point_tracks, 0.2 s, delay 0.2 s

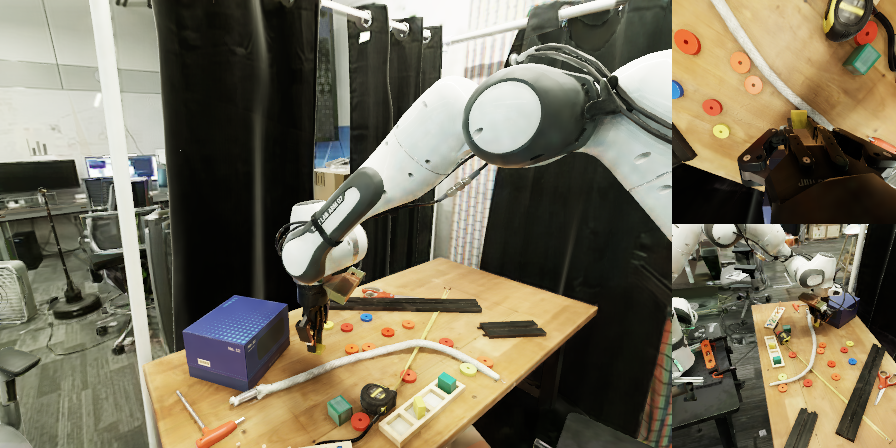R -50 287 796, 3 97 24, -37 23 -90, 27. Camera 541, -3 -97 -25
0: (312.9, 297.7, 0.768)
1: (319.3, 338.3, 0.817)
2: (311.1, 349.2, 0.775)

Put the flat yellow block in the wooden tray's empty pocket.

0: (344.4, 296.8, 0.722)
1: (345.9, 342.5, 0.762)
2: (345.6, 347.9, 0.742)
